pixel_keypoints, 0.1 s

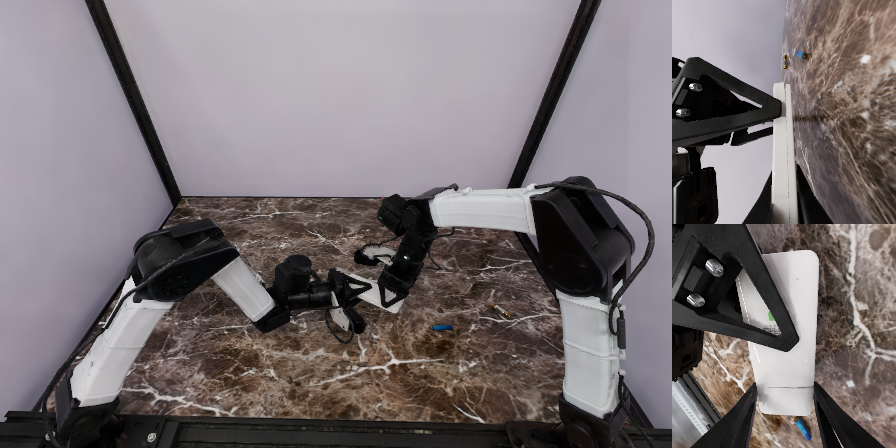R 124 163 729, -25 82 52, 49 -35 80, 55. L 71 155 756, 95 -4 30, -13 84 52, 17. Camera 657, -1 -77 -64

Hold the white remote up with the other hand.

R574547502552612526557601480 L483608471534605453535596463
